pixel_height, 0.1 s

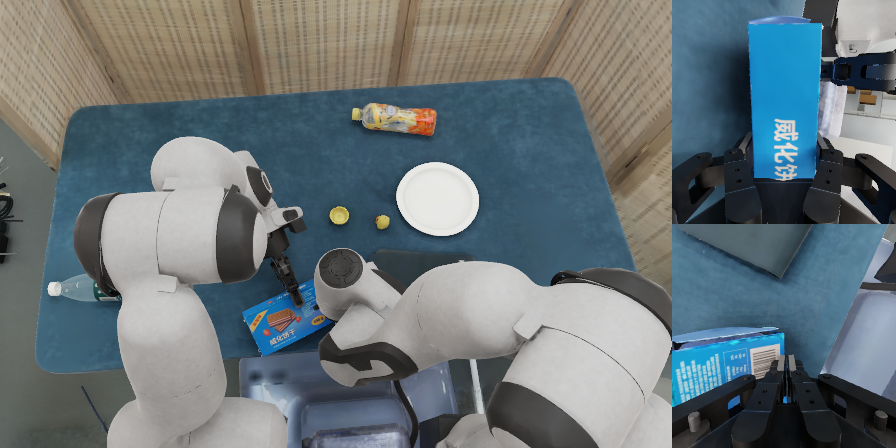R 14 1088 266, 0 100 0, 45 0 -89, 1. L -80 1087 311, 40 50 -77, 23 -87 -44, 49. Camera 1151, 1 91 41, 100 -1 0

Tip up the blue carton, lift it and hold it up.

R345311083498501500499 L295297064500500500459
